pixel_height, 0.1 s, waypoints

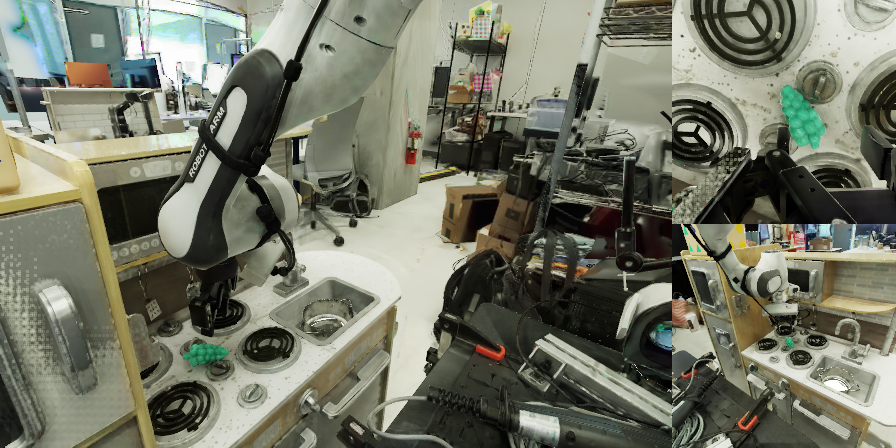R -209 411 529, -14 99 9, -14 7 -99, 52. Camera 529, 1 37 93, 100 -3 0

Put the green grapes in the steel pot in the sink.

R205333077501497500500
